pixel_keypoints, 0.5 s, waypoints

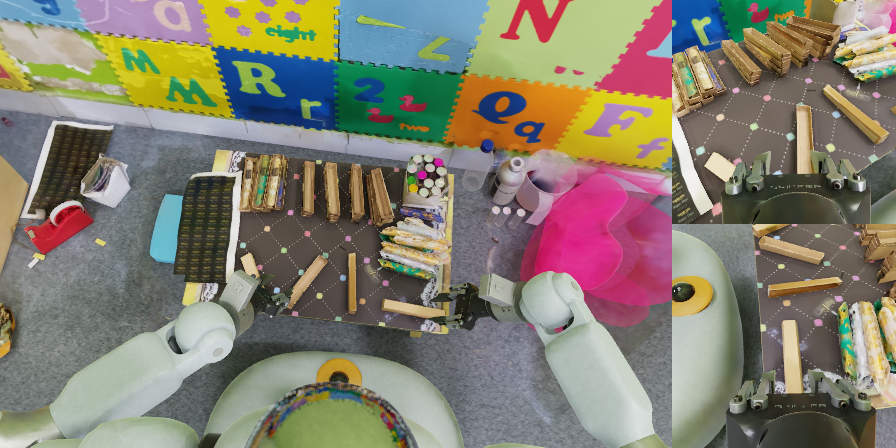R 206 184 1225, -56 19 80, 22 -90 37, 39. L -116 128 1220, 34 -17 92, 83 51 -22, 49. Camera 1249, 1 -39 -92

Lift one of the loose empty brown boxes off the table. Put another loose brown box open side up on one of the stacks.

R635617507591643507595608505 L437611524472605523450580522
